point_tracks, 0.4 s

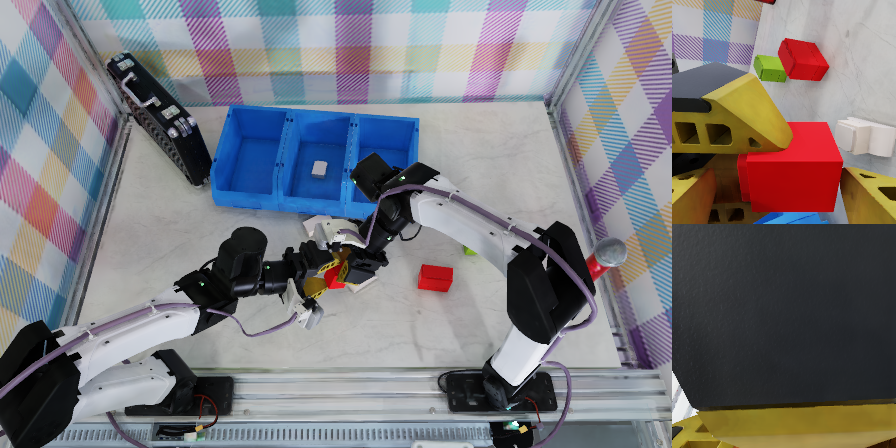R 6 87 861, -60 66 45, -32 -71 63, 31. L -12 87 859, 89 -4 46, -30 71 64, 64. Camera 950, -2 -50 -87
0: (381.4, 228.2, 0.807)
1: (344.0, 282.3, 0.845)
2: (335.1, 260.9, 0.877)
10: (266.8, 277.6, 0.804)
11: (323.0, 286.1, 0.886)
12: (336.5, 256.5, 0.832)

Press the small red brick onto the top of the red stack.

0: (406.4, 227.8, 0.802)
1: (365.9, 272.0, 0.862)
2: (363.1, 263.2, 0.874)
10: (249.5, 278.7, 0.803)
11: (308.6, 287.7, 0.881)
12: (318.9, 254.6, 0.832)
